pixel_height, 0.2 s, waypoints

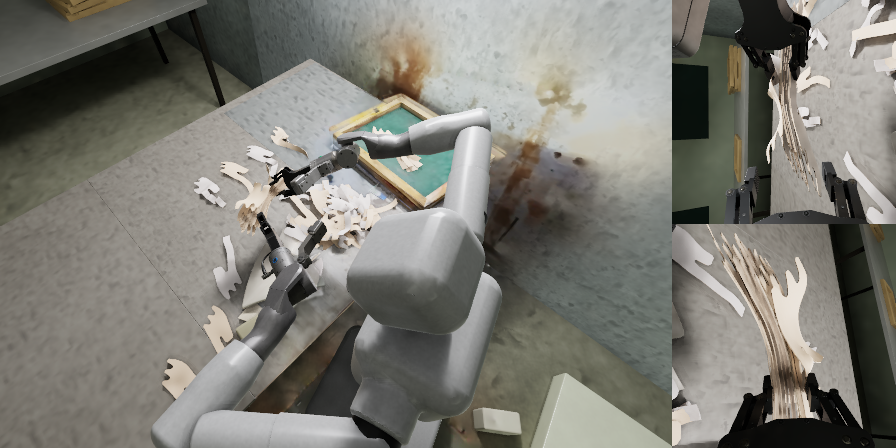R -186 805 657, -88 47 -9, -45 -75 48, 30. L -192 778 507, -40 30 87, 32 93 -18, 61. Camera 1023, 0 84 55, 100 0 0

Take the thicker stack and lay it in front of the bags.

R273189219500497501470 L267224245500500500501
